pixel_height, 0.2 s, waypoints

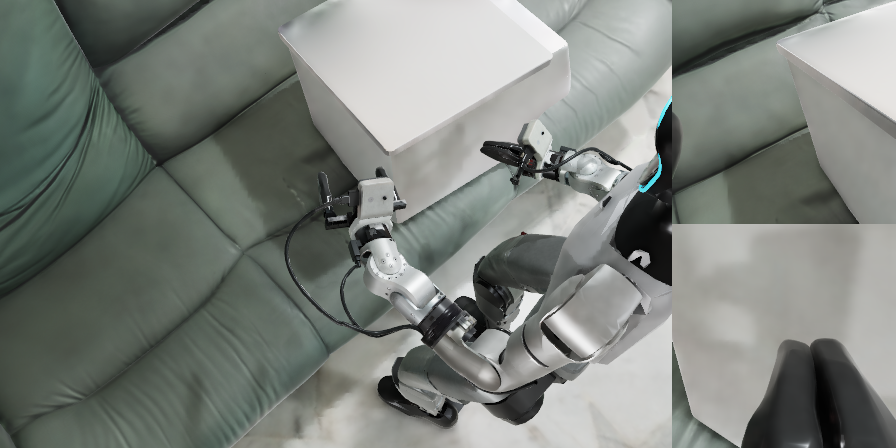R 252 1209 667, -87 24 44, 45 -1 89, 0. L 8 1042 528, -26 17 95, 95 20 22, 77. Camera 1900, -1 92 40, 100 1 0

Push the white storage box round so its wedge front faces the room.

R504136697504506498500 L352176858500500500501
